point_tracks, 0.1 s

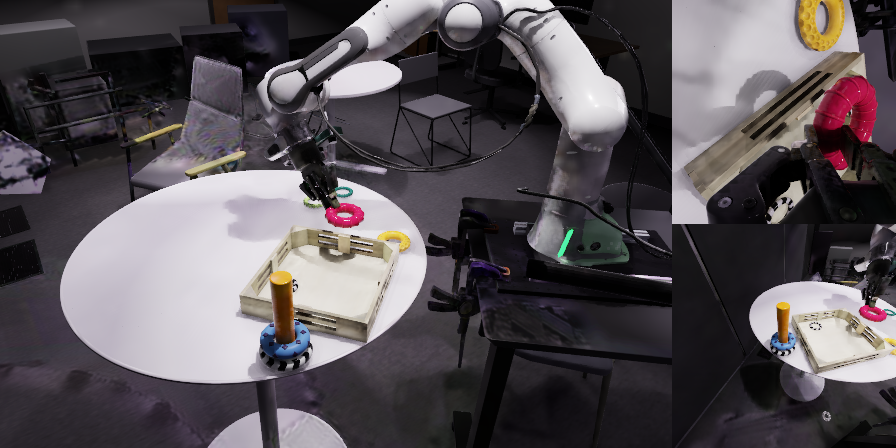R -10 -46 1251, 47 88 1, 55 -28 -78, 27. Camera 741, 0 -85 -53
0: (308.9, 162.8, 1.249)
1: (326.7, 208.3, 1.269)
2: (337.0, 202.4, 1.233)

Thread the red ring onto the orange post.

0: (301.2, 155.5, 1.159)
1: (321.1, 204.0, 1.161)
2: (326.2, 200.2, 1.139)
